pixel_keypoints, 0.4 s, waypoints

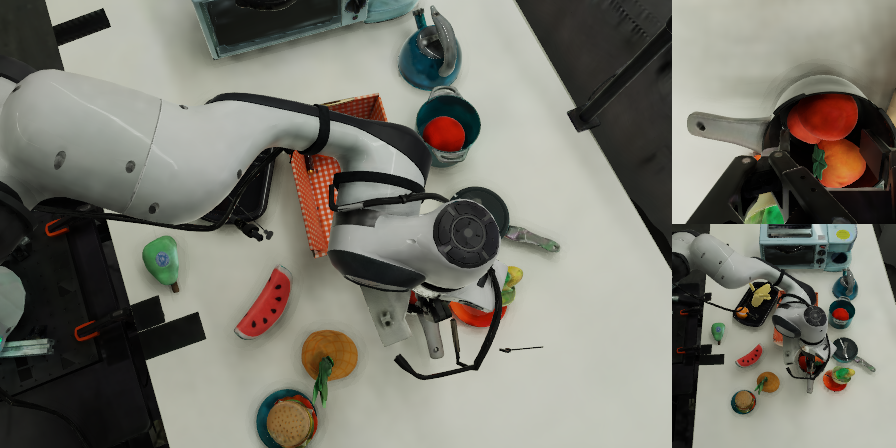R 124 94 877, -1 25 97, -36 -91 23, 61. Camera 963, 0 -30 -95

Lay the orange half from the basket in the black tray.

R572510394557549425551463401
